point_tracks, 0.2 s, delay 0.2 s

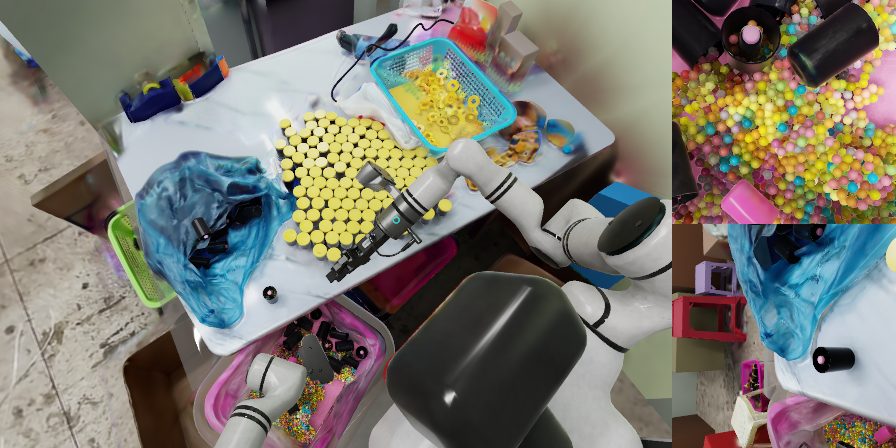R 3 100 739, -67 67 31, 47 8 88, 26. L -110 402 874, -3 50 87, 45 78 -43, 3. Camera 838, 0 -45 -89
0: (380.5, 234.4, 0.702)
1: (331.9, 275.1, 0.719)
2: (342.7, 274.1, 0.759)
10: (284.1, 390.0, 0.770)
11: (290.8, 400.5, 0.869)
12: (287.0, 391.1, 0.879)

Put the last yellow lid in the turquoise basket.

0: (380.5, 234.4, 0.702)
1: (331.9, 275.2, 0.719)
2: (342.7, 274.2, 0.759)
10: (284.2, 389.3, 0.762)
11: (290.9, 399.3, 0.862)
12: (287.4, 390.9, 0.870)
